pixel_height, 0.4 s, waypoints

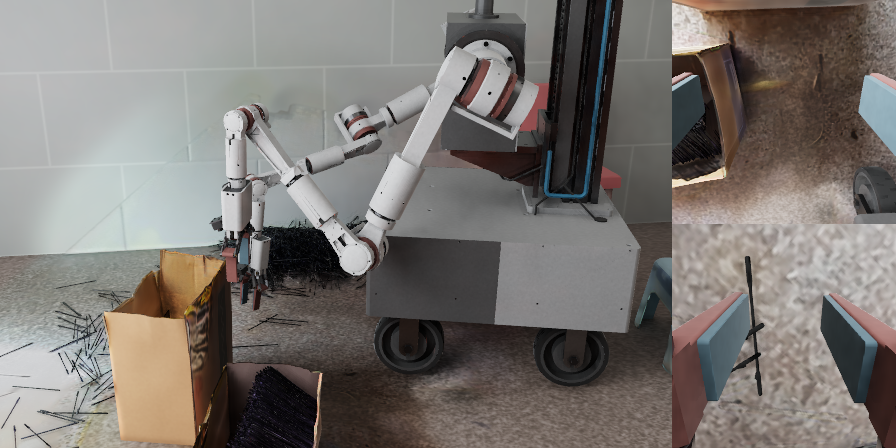R -232 888 1822, -10 99 -5, -76 -5 65, 39. L -201 623 1417, -3 100 2, 17 -2 99, 78. Camera 953, 0 34 94, 100 0 0

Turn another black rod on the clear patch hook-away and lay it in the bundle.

R251306051500498501501
